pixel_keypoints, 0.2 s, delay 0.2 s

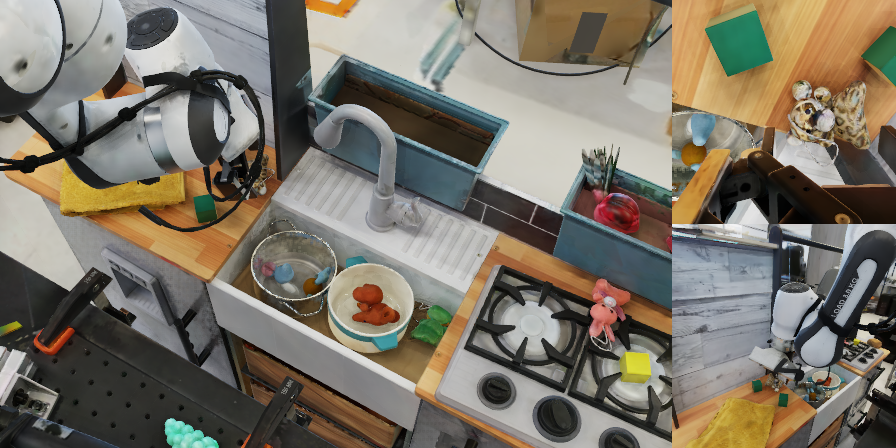R -124 -78 1140, 23 40 89, 6 -92 40, 77. Camera 949, 0 -55 -83

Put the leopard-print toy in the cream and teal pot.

R393368519416471518423382518
